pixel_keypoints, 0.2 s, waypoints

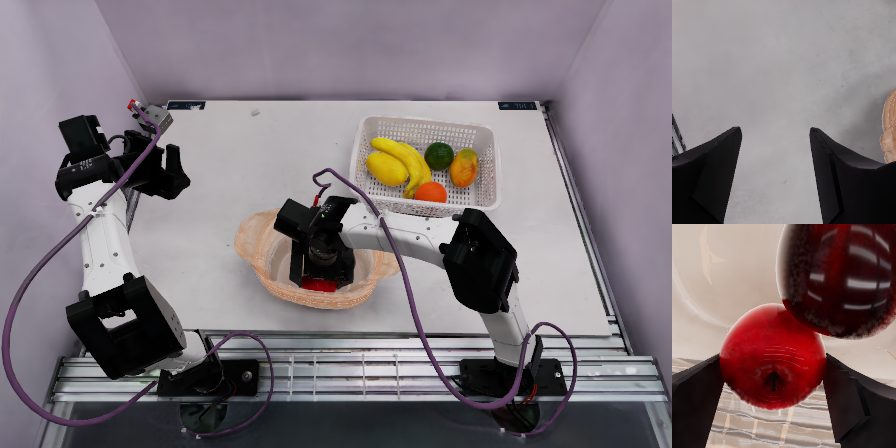R -35 121 943, -10 35 93, 99 6 8, 75. L -325 -98 882, 35 -32 88, 91 34 -24, 59. Camera 933, -2 -52 -85

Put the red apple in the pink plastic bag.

R488563497468582500501584497 L292450500355437499321417501
